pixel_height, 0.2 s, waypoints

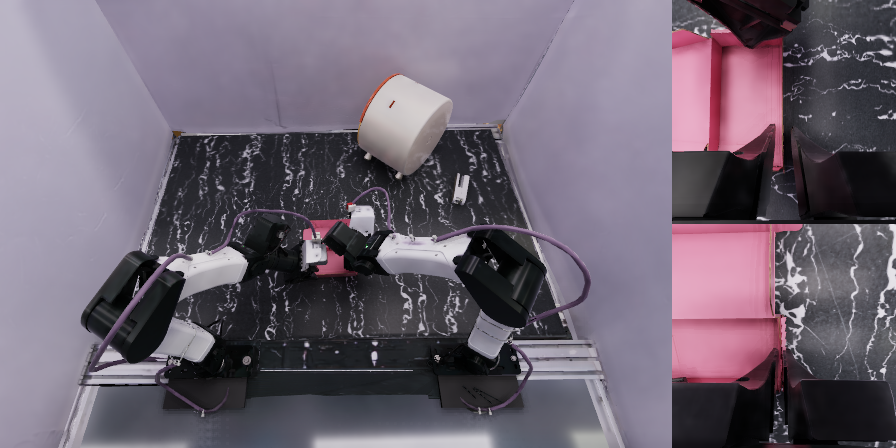R 49 826 384, -3 79 61, 100 1 4, 6. L -58 817 336, 81 58 6, 5 4 -100, 18. Camera 856, 0 86 51, 100 0 0

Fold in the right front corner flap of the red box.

R355257029500500501495 L307270058501500500501
